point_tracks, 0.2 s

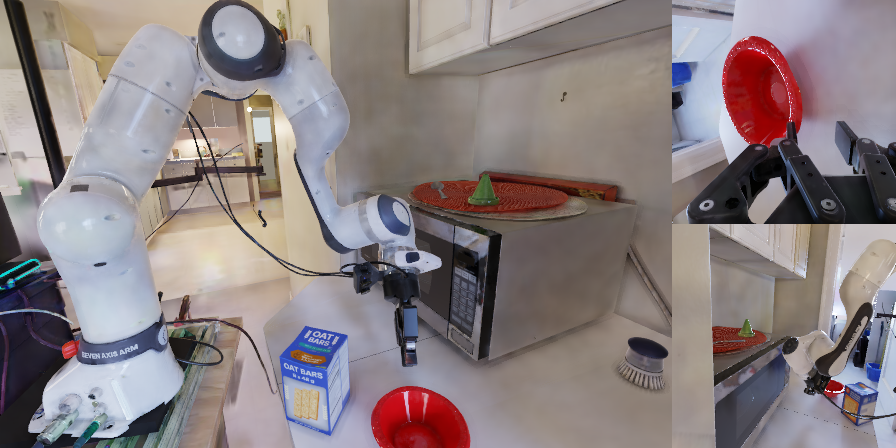R 141 261 594, 0 89 -46, 4 46 89, 40. Camera 491, -4 -96 -27
0: (402.9, 297.6, 0.650)
1: (412.1, 358.9, 0.568)
2: (406.8, 361.1, 0.621)

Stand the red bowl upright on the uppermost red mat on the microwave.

0: (400.1, 296.3, 0.642)
1: (409.4, 357.5, 0.557)
2: (404.5, 360.8, 0.610)
